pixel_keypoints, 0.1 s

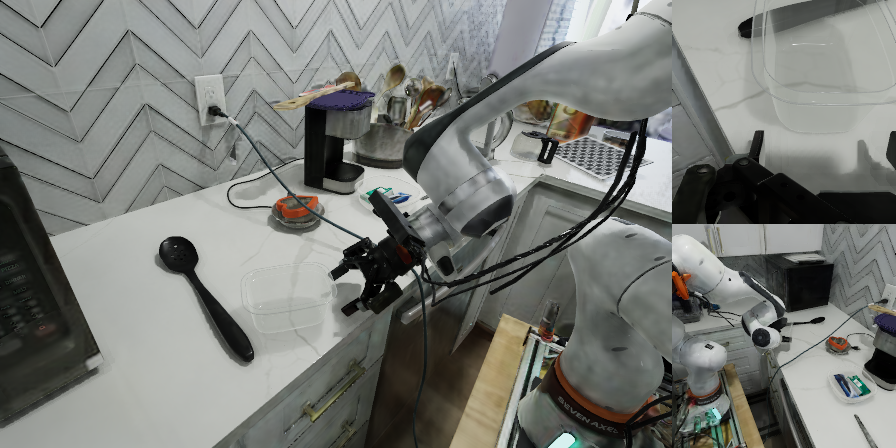R 0 127 622, -82 56 10, -27 -53 80, 88. Camera 477, 6 -84 -54

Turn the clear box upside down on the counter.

R540562509493648513479587504
